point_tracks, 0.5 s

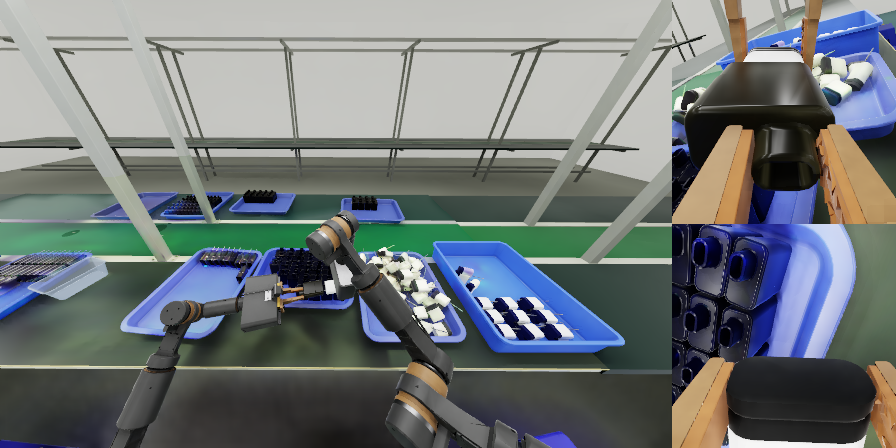R 9 185 577, -4 67 74, 23 73 -65, 37. L -109 206 555, 97 -10 20, 21 72 -66, 17. Base. Camera 613, 0 -85 -53
0: (341.5, 264.3, 0.488)
1: (336.8, 276.0, 0.595)
2: (341.2, 293.4, 0.558)
10: (256.1, 301.4, 0.532)
11: (299.7, 300.0, 0.543)
12: (298.6, 287.9, 0.567)
base: (0.000, 0.000, 0.000)

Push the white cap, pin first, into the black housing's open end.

0: (336.1, 264.9, 0.487)
1: (333.8, 281.9, 0.582)
2: (335.2, 288.0, 0.569)
10: (255.5, 301.4, 0.532)
11: (298.8, 297.3, 0.549)
12: (298.2, 290.7, 0.562)
